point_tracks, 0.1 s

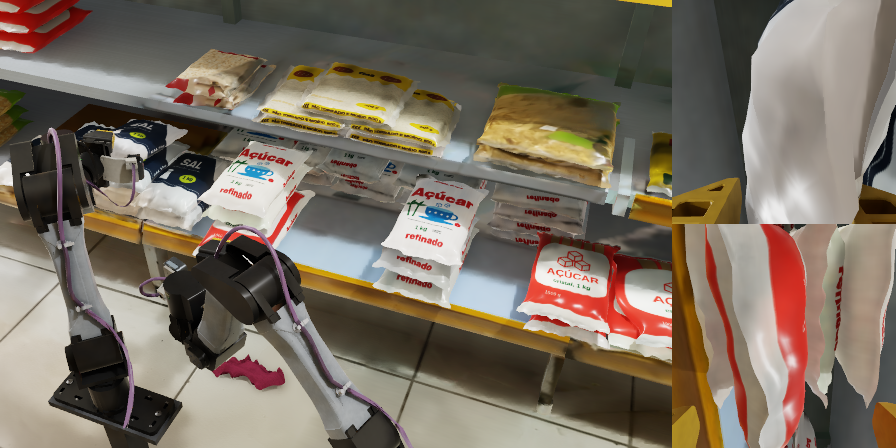R -206 70 1297, 27 -61 74, -1 -77 -63, 74. L -468 -158 1425, 19 -50 84, -4 85 52, 35. Camera 958, -1 -77 -64
0: (201.3, 305.0, 1.208)
1: (230.1, 278.7, 1.327)
2: (224.7, 241.8, 1.267)
10: (82.6, 173.3, 1.324)
11: (113.1, 159.9, 1.439)
12: (109.7, 135.7, 1.411)

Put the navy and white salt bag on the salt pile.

0: (200.9, 305.9, 1.209)
1: (228.5, 279.2, 1.328)
2: (222.5, 242.5, 1.269)
10: (85.7, 181.1, 1.335)
11: (117.2, 161.9, 1.442)
12: (116.2, 153.2, 1.432)
